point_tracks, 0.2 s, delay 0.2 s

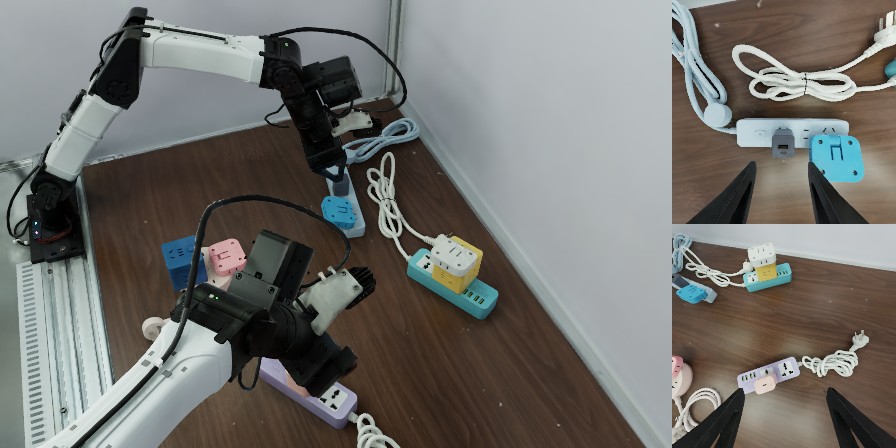R -9 152 822, 45 26 85, 59 63 -51, 81. L -3 -106 1199, 32 59 74, 20 72 -66, 53. Camera 896, 0 -69 -73
0: (278.8, 332.3, 0.720)
1: (306.2, 315.6, 0.848)
2: (352.7, 373.2, 0.796)
10: (311.7, 121.0, 1.110)
11: (338.3, 180.4, 1.175)
12: (330.4, 154.2, 1.223)

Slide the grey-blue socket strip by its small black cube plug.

0: (278.9, 332.3, 0.720)
1: (306.0, 315.4, 0.848)
2: (352.9, 373.5, 0.796)
10: (317.5, 138.5, 1.140)
11: (344.7, 194.7, 1.204)
12: (336.2, 169.0, 1.253)
